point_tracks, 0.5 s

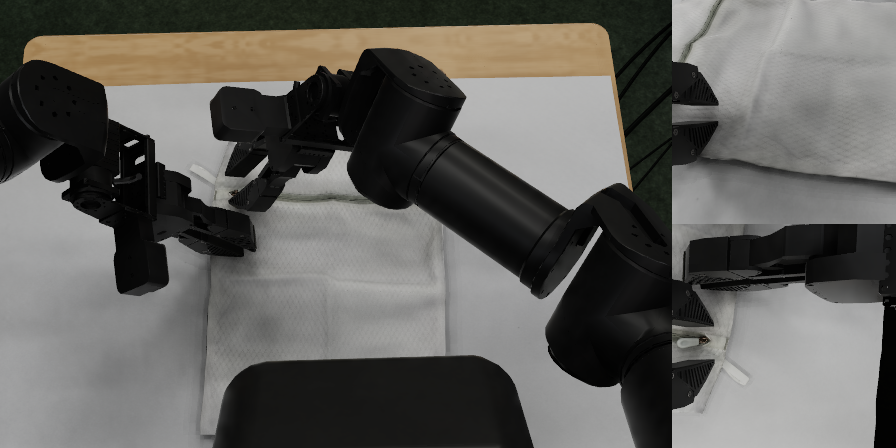R -116 -47 1181, -51 36 78, -16 -93 32, 32. L -114 21 1166, 58 27 77, -81 32 49, 15. Camera 1095, 0 -40 -91
0: (287.0, 143.8, 1.087)
1: (243.5, 204.8, 1.173)
2: (238.1, 165.7, 1.189)
10: (170.5, 214.1, 1.073)
11: (230.0, 245.9, 1.174)
12: (252.2, 236.9, 1.157)

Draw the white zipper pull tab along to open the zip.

0: (288.0, 142.8, 1.087)
1: (244.9, 202.3, 1.174)
2: (239.8, 166.5, 1.189)
10: (171.0, 215.4, 1.075)
11: (229.7, 247.5, 1.177)
12: (252.3, 238.3, 1.159)
